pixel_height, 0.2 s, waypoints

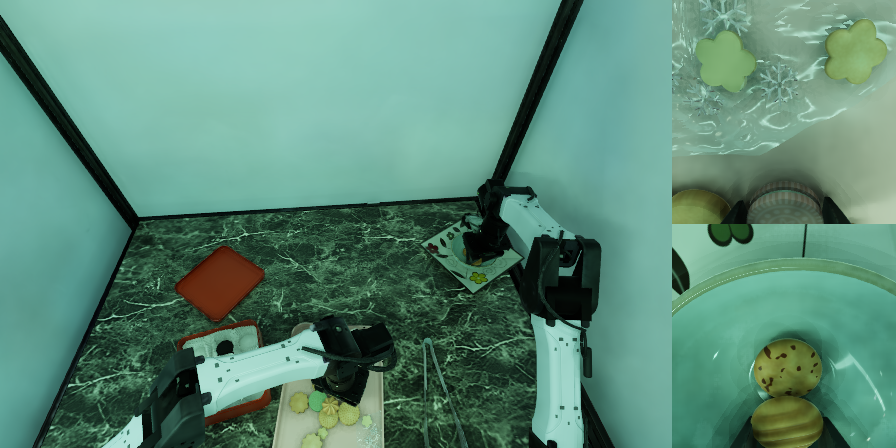R 356 780 561, -2 100 7, 99 1 14, 37. L -16 796 234, 0 100 2, 92 1 -39, 47. Camera 813, -3 74 67, 100 3 0

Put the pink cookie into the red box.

R476259033500500500498 L341389016500500500496
